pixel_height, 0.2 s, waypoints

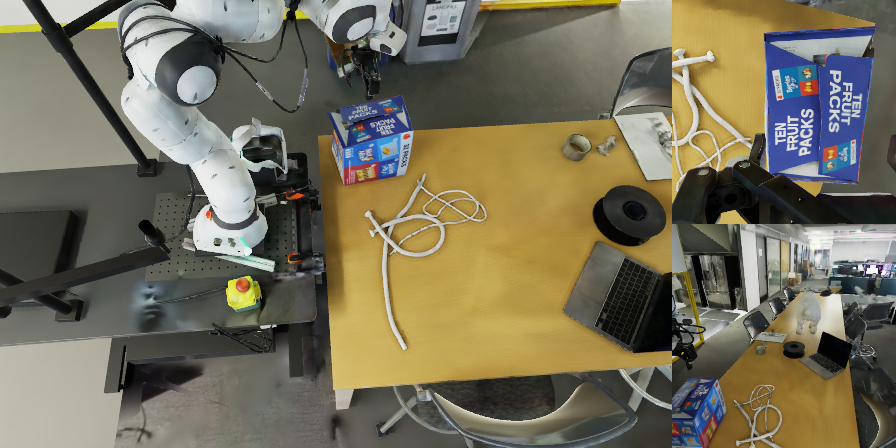R 75 899 889, -2 100 3, -27 -3 96, 88. Camera 1319, 0 89 45, 100 1 0

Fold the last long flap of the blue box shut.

R364086423501500500499
